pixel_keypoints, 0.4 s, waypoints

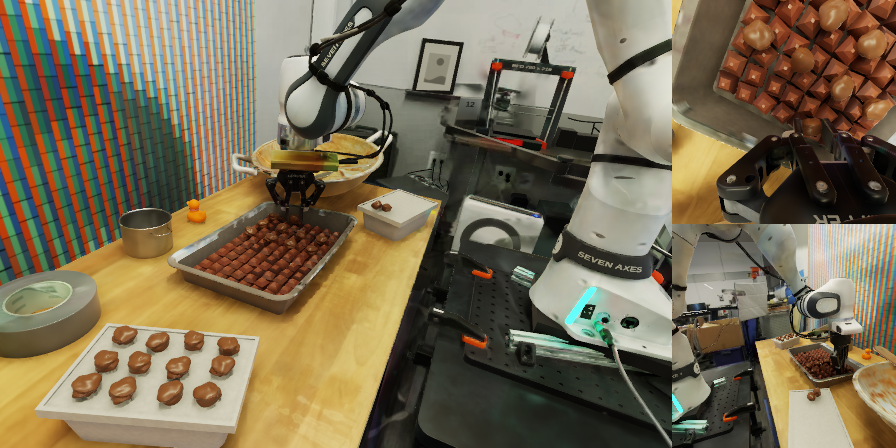R -99 -20 874, -10 89 44, -98 -1 -19, 24. Camera 417, 11 -89 -44

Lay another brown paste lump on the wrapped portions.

R459416505464488502448488503
